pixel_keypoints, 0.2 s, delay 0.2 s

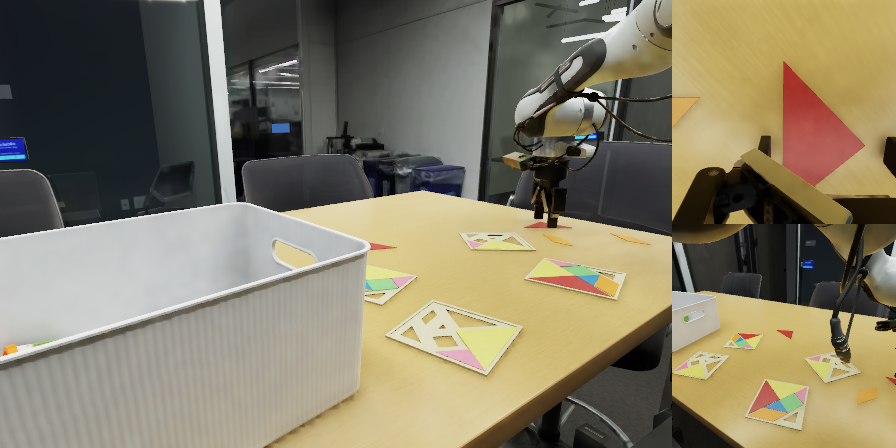R 536 -2 1015, 2 97 25, 12 -25 96, 84. Camera 273, -2 -97 -26

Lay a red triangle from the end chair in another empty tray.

R713428497715506501700491494
